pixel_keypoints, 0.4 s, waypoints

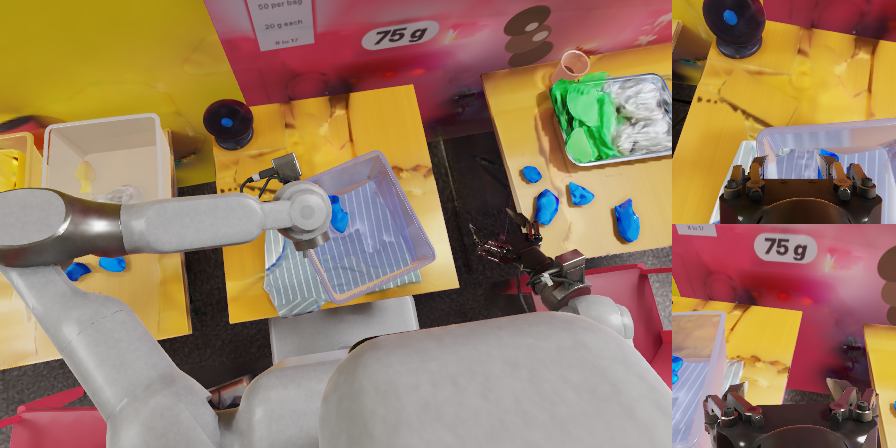R 329 -12 894, -31 -59 75, 92 -38 8, 88. L -83 -63 939, -9 -15 98, 94 -34 4, 54. Camera 1129, 0 -23 -97

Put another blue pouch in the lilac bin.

L389493497415475498380491497
